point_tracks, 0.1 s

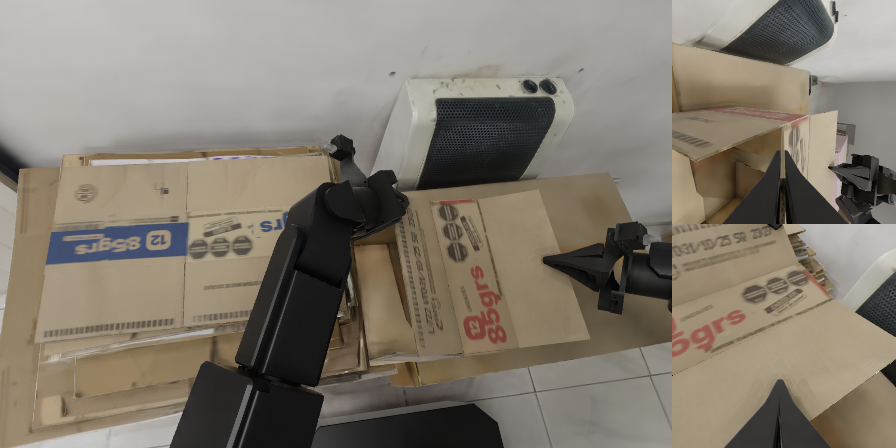R 323 56 564, -78 -10 62, 41 -82 39, 0. L 100 -34 573, 69 -13 71, 63 -36 -69, 2. Camera 733, 11 -39 -92
0: (656.9, 276.3, 0.490)
1: (550.9, 267.2, 0.560)
2: (553.4, 255.7, 0.568)
10: (349.0, 210.0, 0.488)
11: (407.5, 198.7, 0.565)
12: (396.7, 204.5, 0.580)

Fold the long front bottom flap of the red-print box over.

0: (639.0, 286.6, 0.531)
1: (542.1, 274.6, 0.599)
2: (544.8, 263.9, 0.607)
10: (349.0, 210.1, 0.488)
11: (406.9, 199.0, 0.566)
12: (397.0, 204.3, 0.580)
